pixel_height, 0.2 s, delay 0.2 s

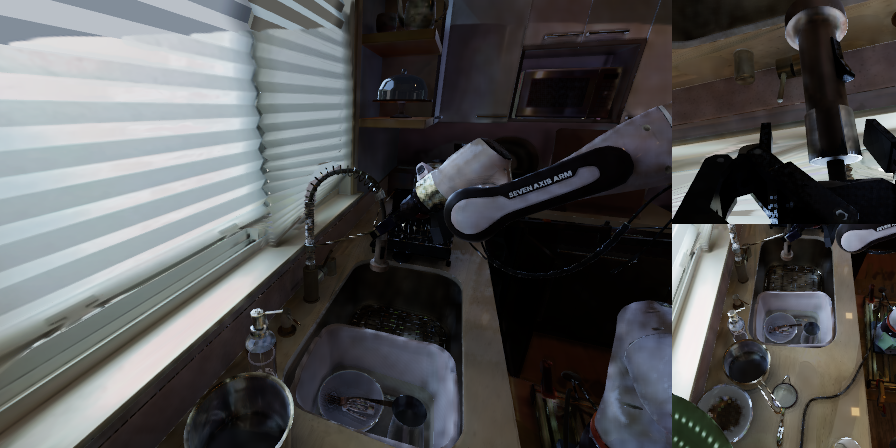R 123 315 737, -55 71 45, -64 0 -77, 72. Camera 836, 0 37 93, 100 0 0

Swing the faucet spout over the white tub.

R382233519500500500499
